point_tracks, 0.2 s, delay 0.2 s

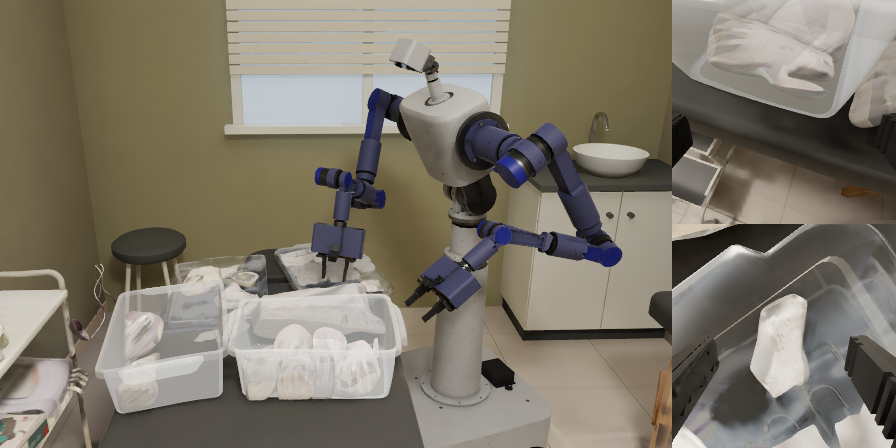R -6 152 1842, -12 98 13, -96 -14 22, 56. L 206 212 1567, -76 65 -7, -35 -31 88, 82. Camera 863, 0 -94 -34
0: (338.8, 235.5, 1.827)
1: (346.4, 277.7, 1.833)
2: (321.6, 273.5, 1.850)
10: (453.8, 277.4, 1.576)
11: (408.9, 300.3, 1.612)
12: (428.1, 317.9, 1.522)

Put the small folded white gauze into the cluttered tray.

0: (338.6, 239.9, 1.831)
1: (346.0, 281.9, 1.838)
2: (321.7, 277.8, 1.855)
10: (453.9, 277.5, 1.576)
11: (409.0, 300.3, 1.612)
12: (428.1, 318.0, 1.522)
